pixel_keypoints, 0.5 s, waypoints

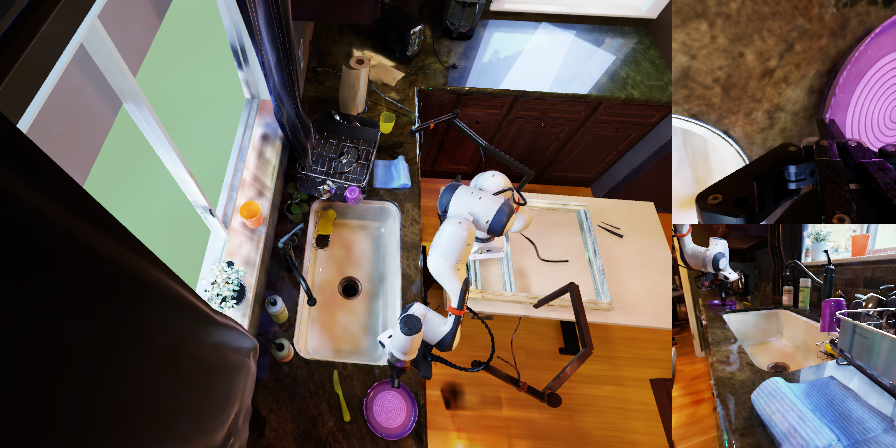R 203 554 1290, -4 75 66, -16 64 -75, 3. Camera 1428, 0 -47 -89

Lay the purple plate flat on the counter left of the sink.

R559710499554733496554738502
